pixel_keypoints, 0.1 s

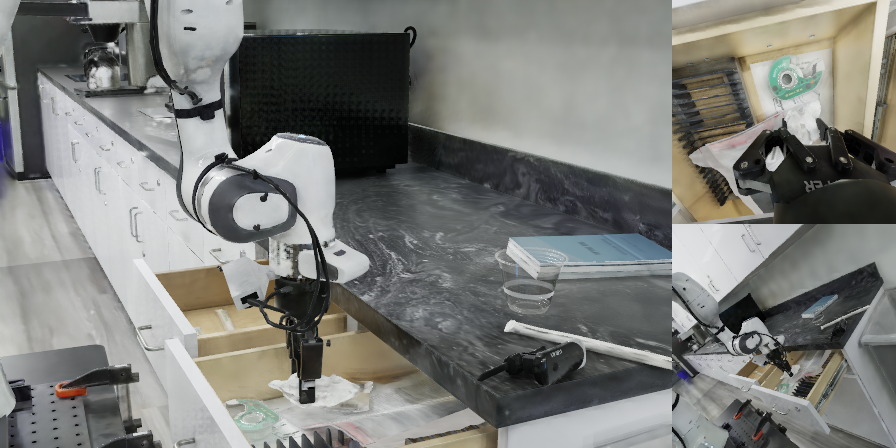R -46 225 1149, 0 97 24, -23 -24 94, 54. Camera 399, 0 -97 -25

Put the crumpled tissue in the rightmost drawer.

R469623501471754517467737485
